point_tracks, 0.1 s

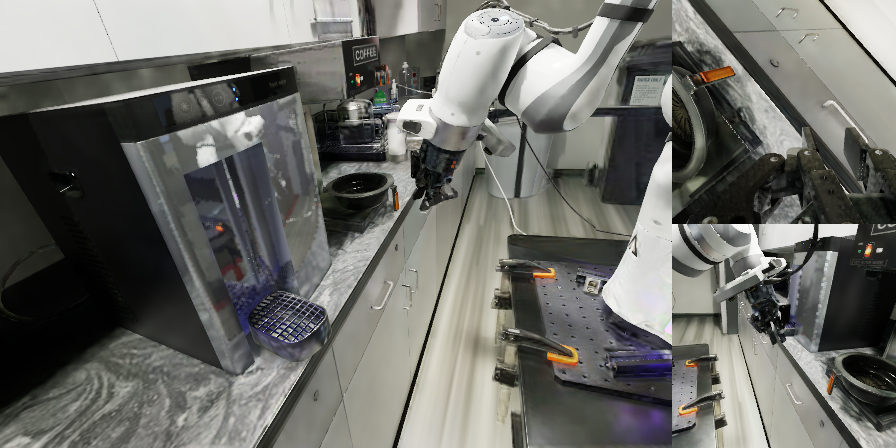R 180 -49 686, -5 59 81, 34 77 -54, 26. Camera 626, -14 -87 -46
0: (439.4, 157.5, 0.590)
1: (416.7, 192.7, 0.699)
2: (427.3, 208.9, 0.674)

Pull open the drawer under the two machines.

0: (432.7, 185.0, 0.602)
1: (408.2, 213.2, 0.712)
2: (420.5, 229.6, 0.691)
